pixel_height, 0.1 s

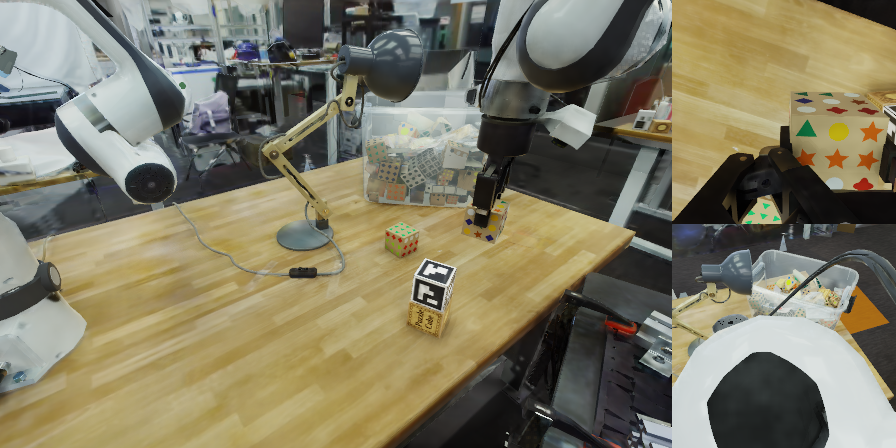R 255 272 497, 0 100 0, -60 0 -80, 57. Camera 452, -1 50 87, 100 2 0

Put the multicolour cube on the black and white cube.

R483216180499498500460
